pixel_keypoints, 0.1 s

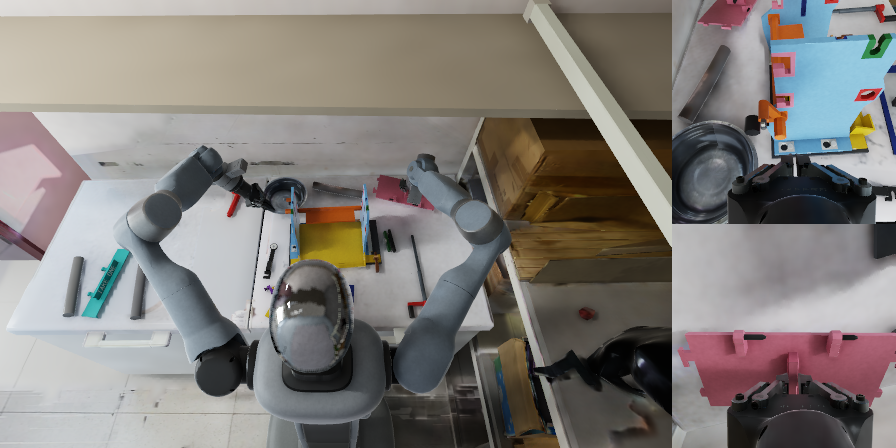R 289 -132 1427, 2 11 99, -97 -23 4, 12. L -230 -52 1267, 56 46 69, -2 84 -54, 5. Camera 1177, -1 -56 -83

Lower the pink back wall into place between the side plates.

R581446460574458464569455463 L409449456433485453436467462
